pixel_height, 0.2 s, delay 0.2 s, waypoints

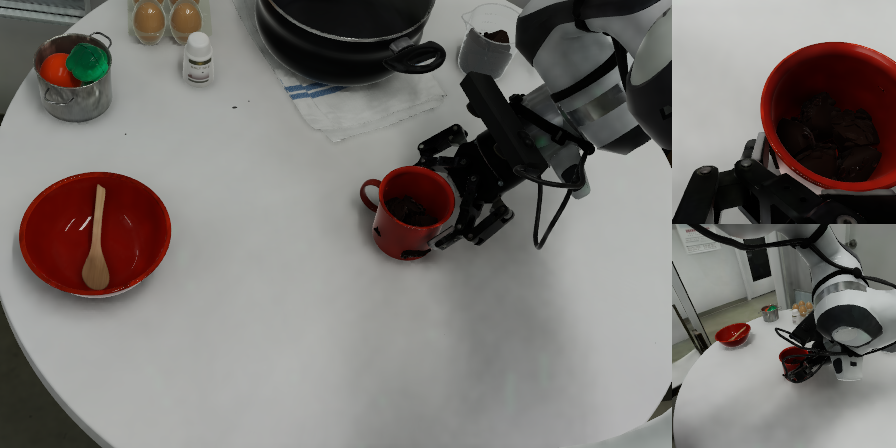R 221 825 598, -69 67 -27, -37 1 93, 84. Camera 862, 12 81 57, 99 -15 0

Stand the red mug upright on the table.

R431208046501500500500
